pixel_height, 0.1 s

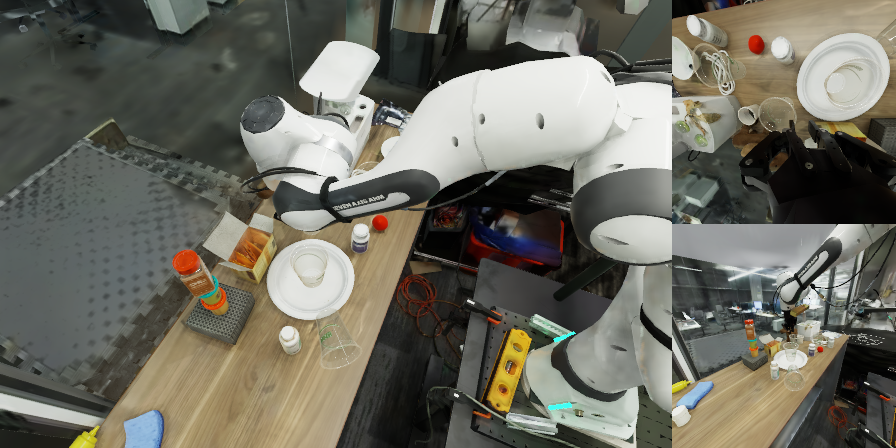R -86 669 508, 7 97 23, -41 23 -88, 26. Camera 835, 0 82 57, 100 0 0

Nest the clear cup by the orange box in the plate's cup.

R298207161495499498501
